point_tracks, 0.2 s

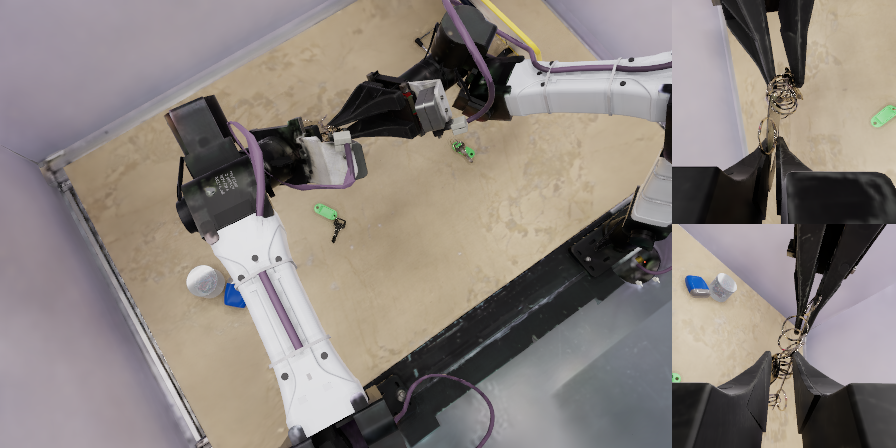R 7 -137 609, -78 61 -16, -42 -69 -58, 18. L -51 -126 600, 55 -47 69, 26 88 40, 5. Camera 809, 0 -24 -97
0: (402.8, 84.9, 0.628)
1: (346.1, 140.8, 0.620)
2: (335.3, 119.3, 0.598)
10: (241.8, 168.7, 0.517)
11: (302.9, 145.0, 0.605)
12: (297.9, 128.5, 0.595)

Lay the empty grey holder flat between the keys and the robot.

0: (401.2, 88.2, 0.636)
1: (346.5, 143.1, 0.624)
2: (336.3, 127.4, 0.613)
10: (245.9, 173.1, 0.516)
11: (304.3, 147.3, 0.605)
12: (300.4, 133.9, 0.597)
